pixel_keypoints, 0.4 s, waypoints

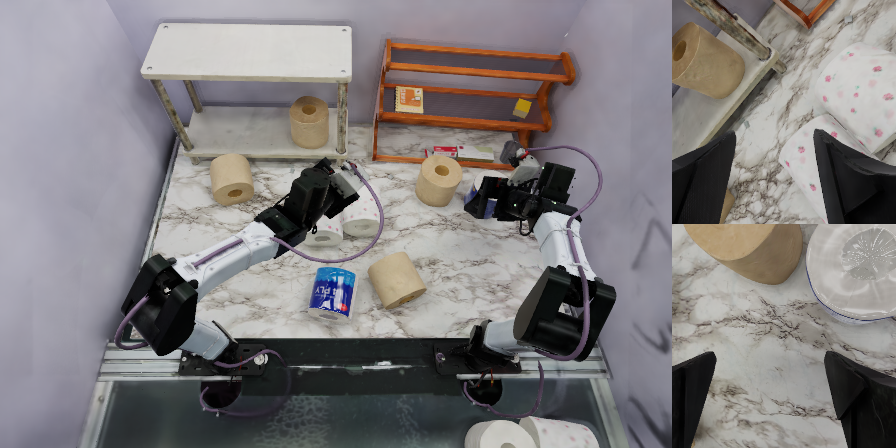R 377 -45 963, -31 -30 90, 94 2 33, 90. L -14 -99 910, 42 -56 72, 66 73 18, 64. Camera 958, 0 -49 -87

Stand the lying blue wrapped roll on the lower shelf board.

R682494500629472500664475500 L484551443507546474509500461
